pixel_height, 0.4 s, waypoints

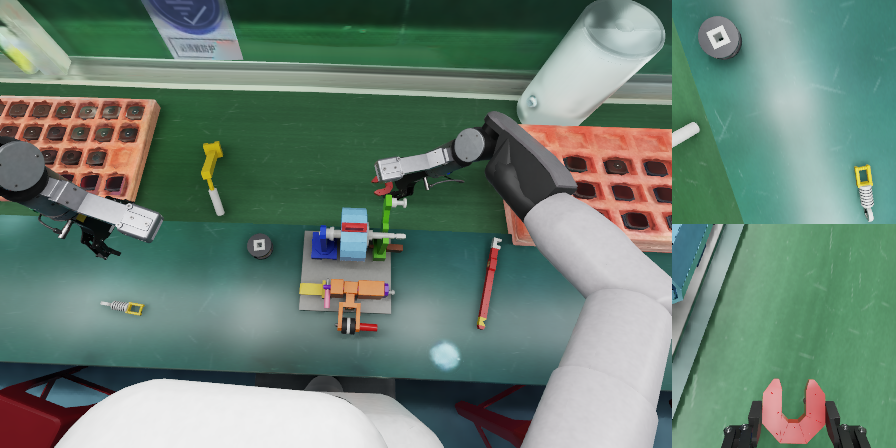R 121 770 371, -53 84 10, -20 -24 95, 47. L -396 623 202, 0 100 0, -29 0 -96, 70. Camera 841, 0 94 33, 100 0 0

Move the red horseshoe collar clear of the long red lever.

R299152106515516521484 L122232218500500500501
